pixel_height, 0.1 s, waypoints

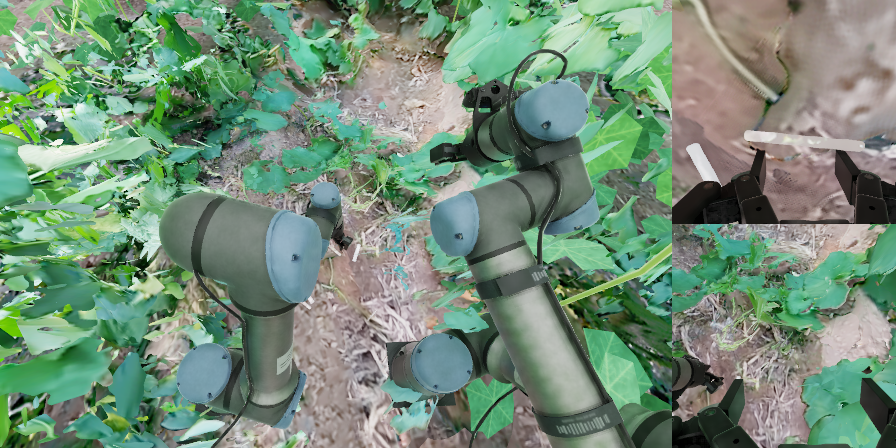R 266 575 478, -4 88 47, 100 1 6, 88. L 8 1029 502, 8 100 5, -80 4 60, 57. Camera 1038, 1 87 49, 100 -1 0

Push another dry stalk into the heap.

L331247008500500500499
